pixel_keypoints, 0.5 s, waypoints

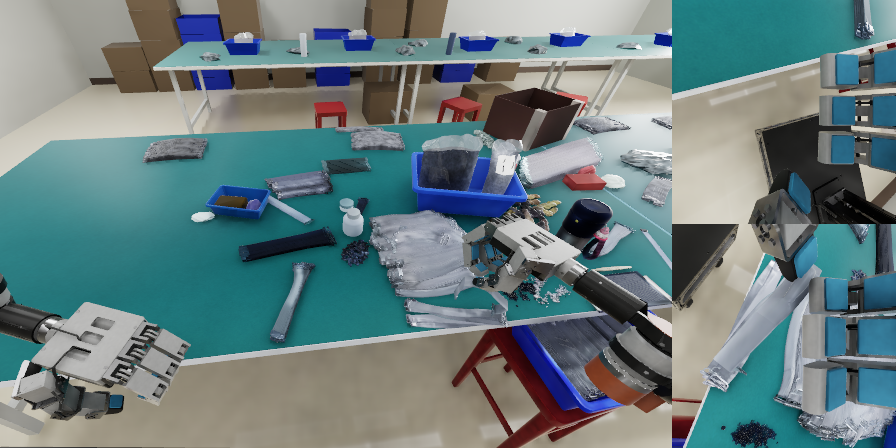R 303 115 640, -23 75 61, -8 61 -79, 0, tips -98 -73 130, -82 -85 115, -50 -87 91, -26 -103 87. L -351 307 513, 3 73 68, 95 -23 21, 18, tips -99 69 133, -89 99 125, -63 115 123, -36 126 115. Base. Head 0 41. Camera 652, 1 -75 -66

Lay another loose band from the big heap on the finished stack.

R655522524624576520627586520t500500499i500499501m500500499r500500500 L263722500316753502289766500t500501499i501499499m501499499r501499499 B500500500
